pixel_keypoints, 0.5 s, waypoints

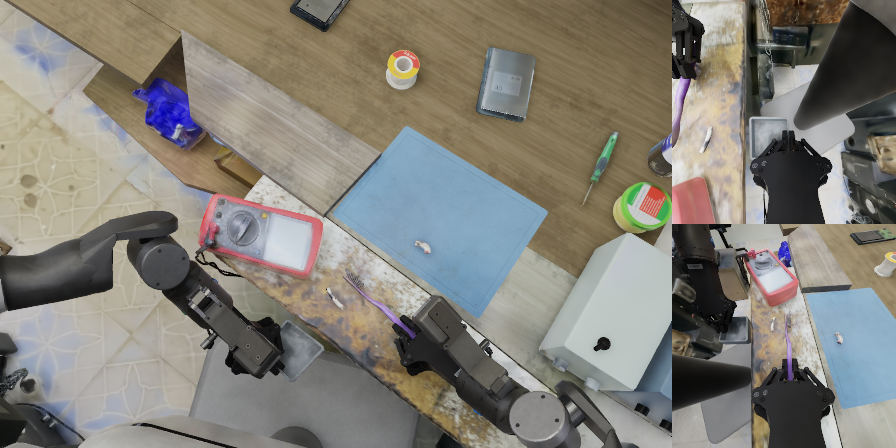R 94 144 916, -53 -33 78, 70 -69 19, 9. L -87 208 944, 51 64 57, -69 70 -17, 4. Camera 960, 0 -24 -97

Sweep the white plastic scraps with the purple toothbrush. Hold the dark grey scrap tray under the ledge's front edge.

R616729499554671500564656498 L393644507437720507447705506
